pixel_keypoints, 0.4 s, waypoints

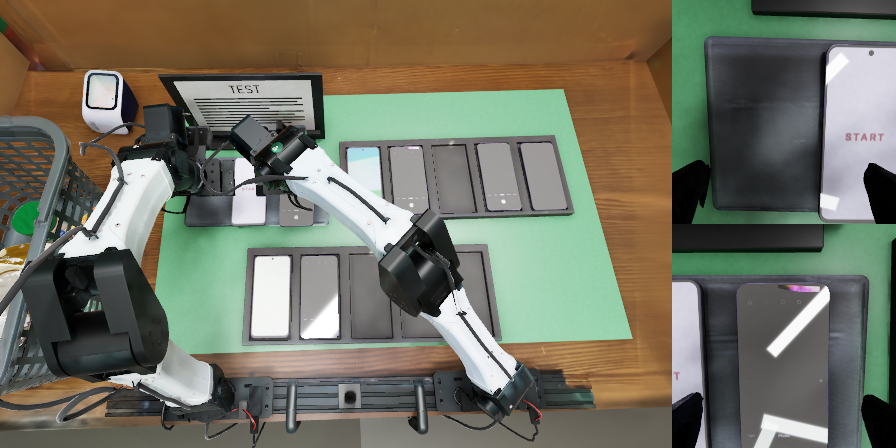R -87 -90 792, 0 -2 100, 100 -1 0, 94. L -262 -85 779, -1 0 100, 100 -2 1, 94. Camera 791, 0 -33 -94

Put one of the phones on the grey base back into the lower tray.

R452435538431445532487443533 L351428500402438500343439500
